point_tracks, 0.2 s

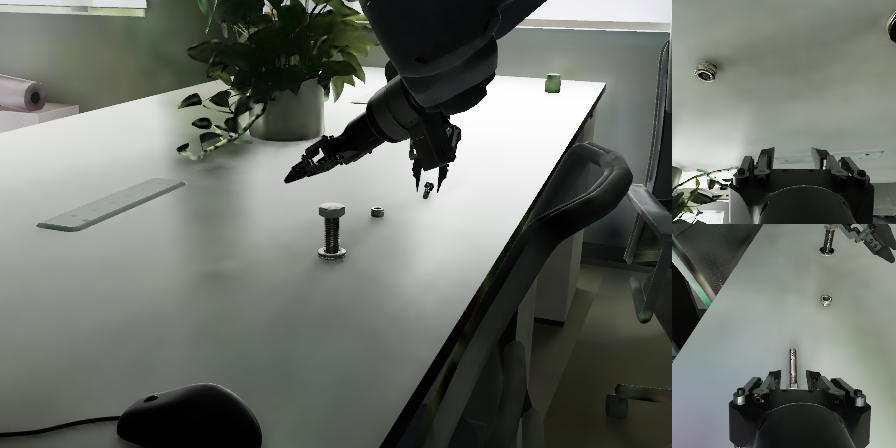R 155 -63 1322, -15 90 -41, -97 -7 21, 31. L -52 -71 1152, -66 37 66, -62 24 -75, 47. Camera 355, 0 -95 -31
0: (435.5, 125.4, 1.371)
1: (443.6, 187.1, 1.316)
2: (413.0, 185.3, 1.327)
10: (355.8, 139.3, 1.073)
11: (285.3, 180.2, 1.127)
12: (315.2, 171.4, 1.177)

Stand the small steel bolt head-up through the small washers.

0: (434.6, 125.6, 1.369)
1: (433.7, 186.9, 1.318)
2: (421.8, 186.2, 1.322)
10: (355.7, 139.3, 1.073)
11: (285.0, 180.1, 1.127)
12: (315.3, 171.2, 1.178)
